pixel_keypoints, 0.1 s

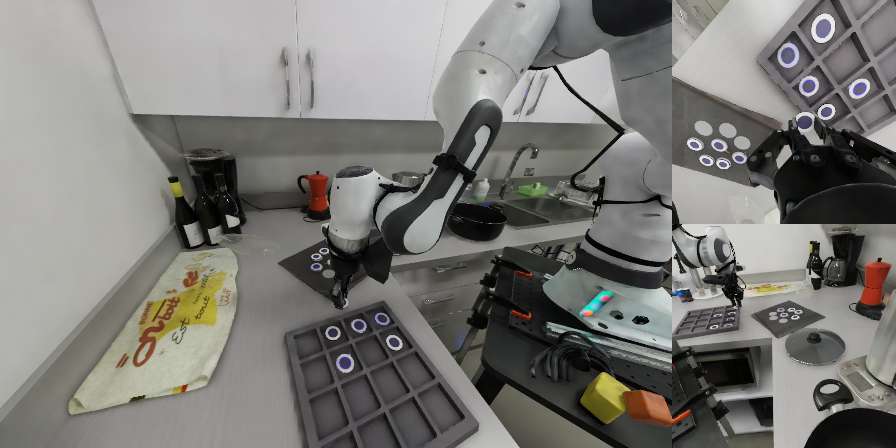R 14 199 549, -5 88 47, -34 43 -83, 35. Camera 498, 2 -89 -46

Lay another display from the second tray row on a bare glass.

R501528637501576594499582650
